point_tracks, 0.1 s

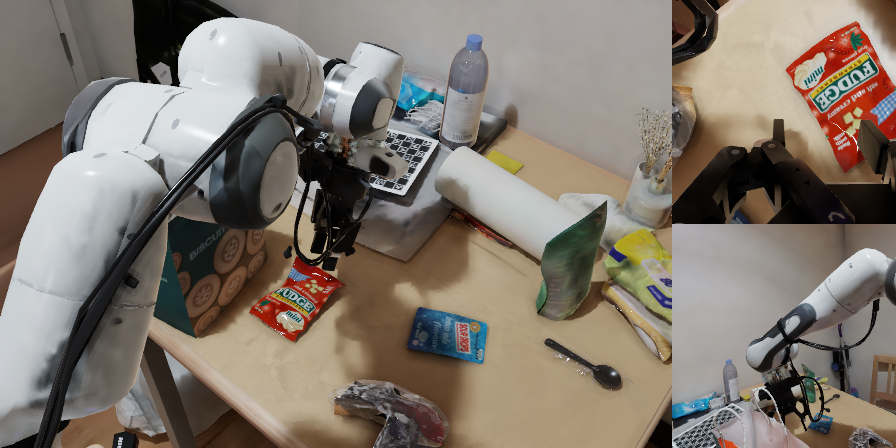R -21 54 1133, -26 91 33, -33 -41 85, 57. Camera 971, 0 -70 -72
0: (342.6, 189.3, 1.093)
1: (331.0, 267.5, 1.100)
2: (316.1, 246.6, 1.166)

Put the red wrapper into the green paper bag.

0: (341.6, 182.3, 1.126)
1: (320.3, 256.4, 1.129)
2: (311.3, 236.7, 1.197)
